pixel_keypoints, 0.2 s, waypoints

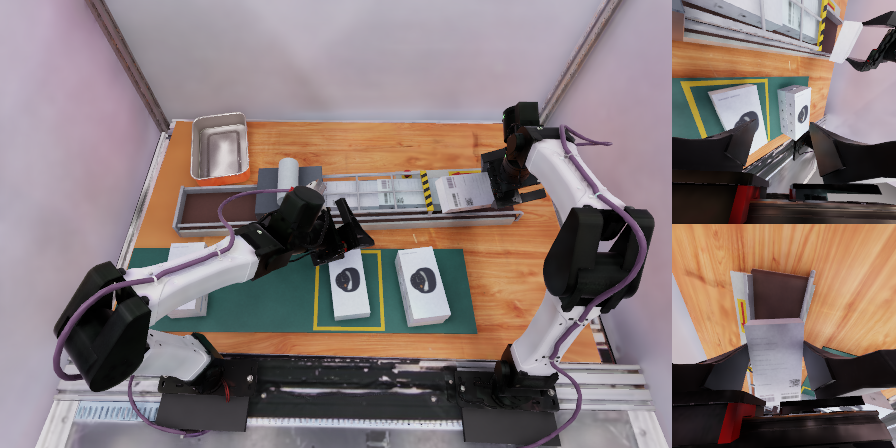R 371 -86 895, 29 18 94, 18 95 -24, 79. L 38 47 804, 65 -8 76, 68 -37 -63, 86. Camera 855, -2 -51 -86

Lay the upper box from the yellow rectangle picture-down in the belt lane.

R661410522661425511671471494 L473573510522549541482570516
